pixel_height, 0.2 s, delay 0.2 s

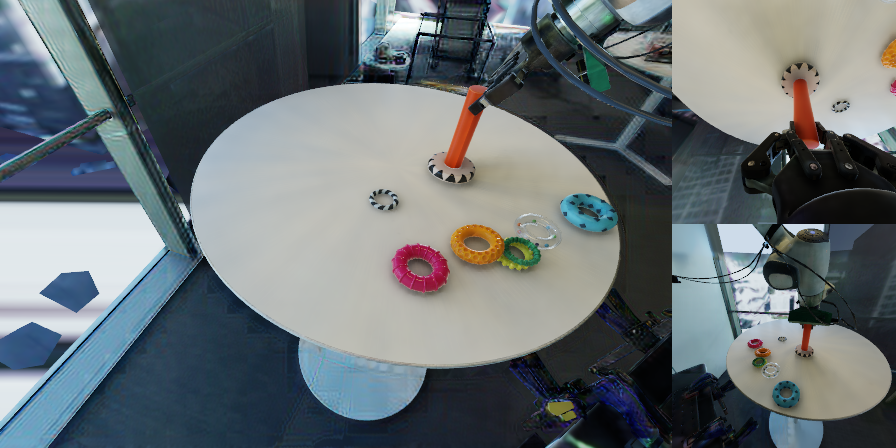R 283 292 609, -48 85 22, -42 0 -91, 40. Camera 457, 1 72 69, 100 -2 0

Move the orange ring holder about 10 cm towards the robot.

R482100174500499500460
